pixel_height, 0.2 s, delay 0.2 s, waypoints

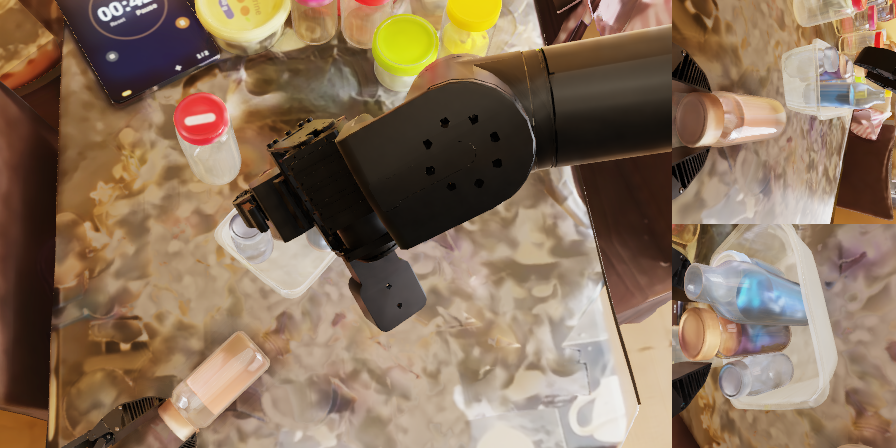R -61 628 266, -29 87 40, -81 0 -59, 49. L -168 720 37, 64 42 64, 71 1 -71, 45. Camera 746, 0 94 34, 100 0 0

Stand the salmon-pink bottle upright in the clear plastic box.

R275179132500500500501 L179414045499500501455
